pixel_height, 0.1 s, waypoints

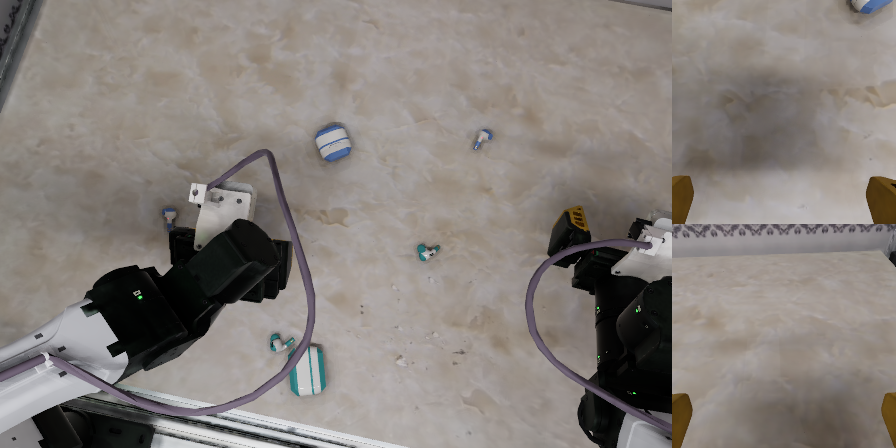R 336 680 168, 24 37 90, 97 0 -26, 93. L -122 703 152, 14 82 55, 99 -7 -15, 80. Camera 779, -1 97 24, 100 1 0

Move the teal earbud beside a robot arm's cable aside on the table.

L248275076481489505499
